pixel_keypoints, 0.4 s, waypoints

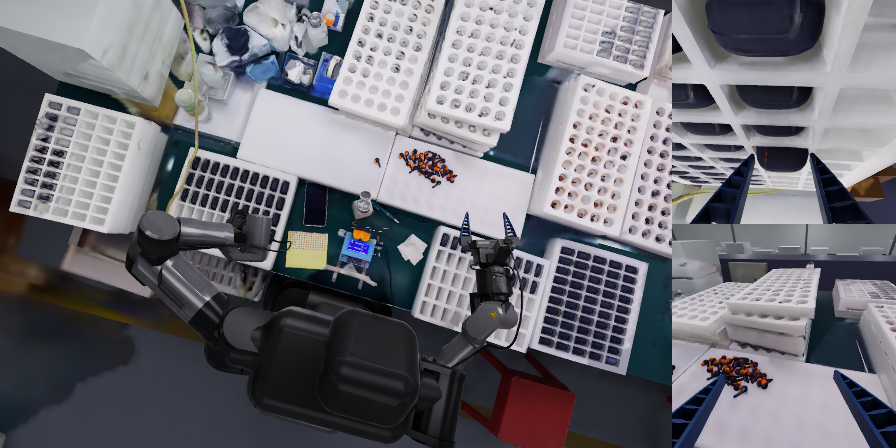R 429 -21 1067, 1 -95 31, 100 1 -1, 101. L -351 5 1220, -48 -13 87, -28 96 -2, 50. Camera 1287, 1 -5 -100

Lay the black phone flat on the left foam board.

L403510500389528500399477500
